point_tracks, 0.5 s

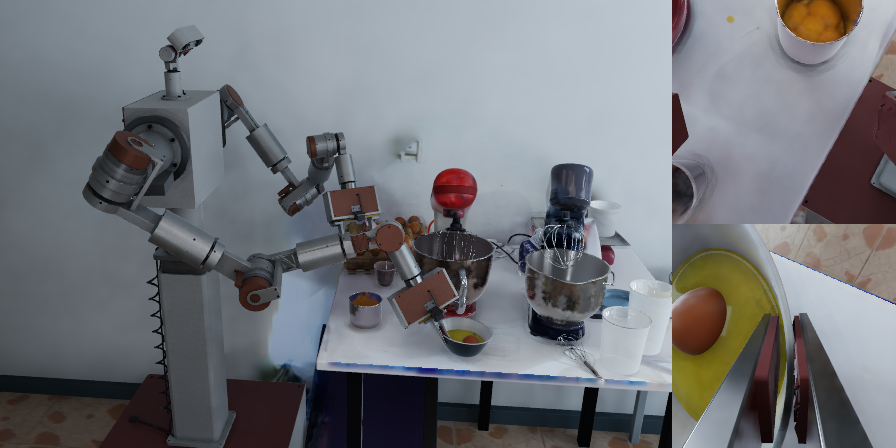R 267 281 1641, 47 88 9, -85 48 -21, 5. L 66 55 1905, 18 98 -10, -92 13 -36, 82. Camera 886, 0 -94 -34
0: (422.2, 296.0, 1.630)
1: (448.8, 335.7, 1.643)
2: (440.3, 341.0, 1.638)
10: (351.5, 202.2, 1.917)
11: (342.8, 245.8, 1.886)
12: (375.3, 240.6, 1.923)

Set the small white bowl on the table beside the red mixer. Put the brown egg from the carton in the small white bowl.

0: (427.3, 301.2, 1.633)
1: (457.1, 338.9, 1.647)
2: (442.5, 348.1, 1.638)
10: (351.5, 202.2, 1.917)
11: (342.8, 245.8, 1.886)
12: (375.4, 240.6, 1.923)
